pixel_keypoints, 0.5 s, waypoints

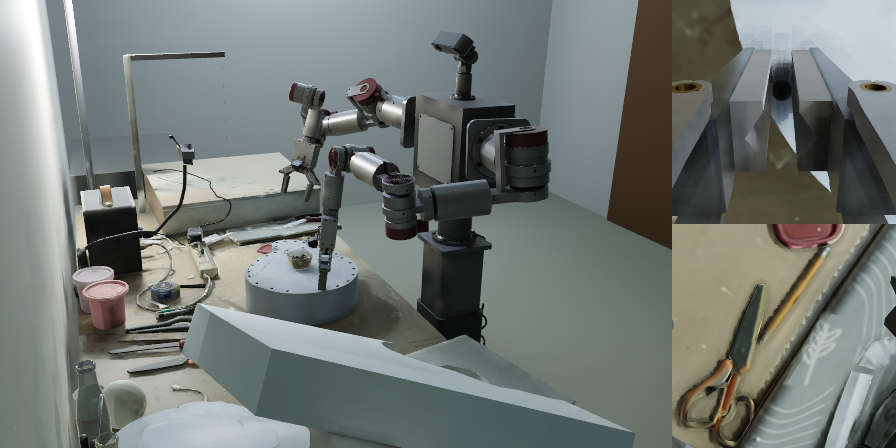R -144 -89 2335, -25 94 22, -84 -32 43, 82. L -37 159 1832, -11 93 34, -3 -35 94, 8. Camera 895, 0 -94 -34

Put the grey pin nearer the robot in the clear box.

L486499512479555513479560517
